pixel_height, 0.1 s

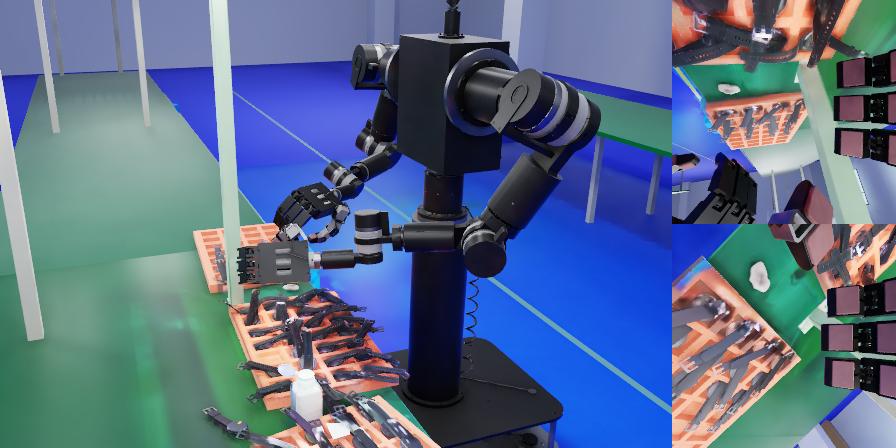R -108 770 1967, 4 64 -77, -98 -14 -17, 41, tips -25 92 160, -27 131 159, -37 154 137, -34 174 112. L -190 719 1756, -54 -49 69, 68 -74 1, 56, tips -23 -98 159, -25 -153 167, -30 -177 144, -30 -194 115. Camera 945, 0 34 94, 100 0 0

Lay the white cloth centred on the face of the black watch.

R301240175500500500499t500500500i499500500m500501500 L270248230508499500499t500500500i500500500m500500500r500500500
